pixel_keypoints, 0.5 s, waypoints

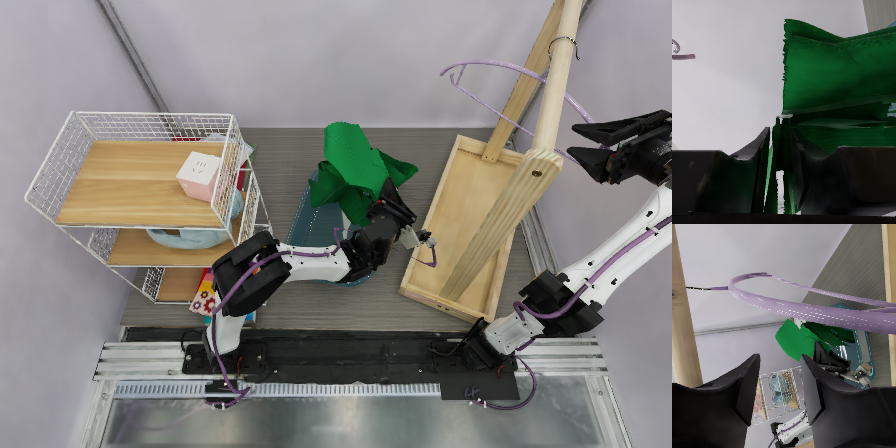R 428 -148 643, -30 -61 73, 26 69 68, 43. L 125 -93 897, 38 -77 52, -39 37 84, 19. Camera 955, -2 -50 -86

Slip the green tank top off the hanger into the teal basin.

R805427501747349498740398503 L526506528538451514541445531
